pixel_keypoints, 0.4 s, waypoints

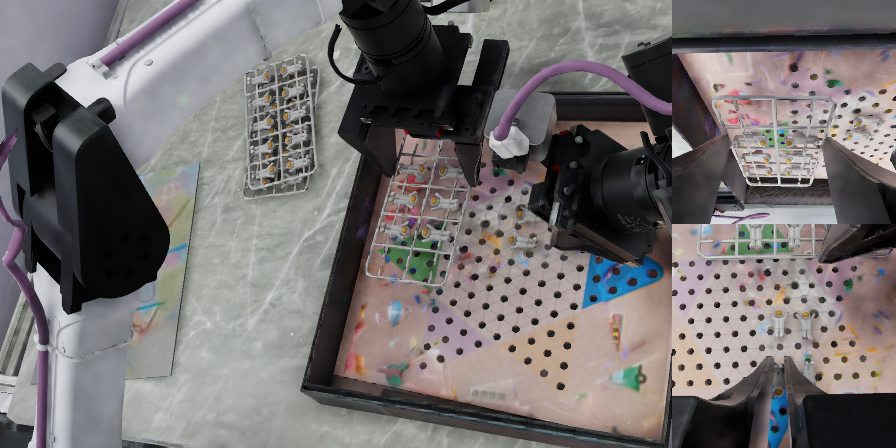R 183 6 730, -53 14 84, 28 -90 33, 10. L 85 -55 793, 37 44 82, 88 13 -46, 76. Camera 718, -39 -42 -82

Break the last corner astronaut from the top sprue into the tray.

R850485516724538515728505510 L410272509492404518451364501
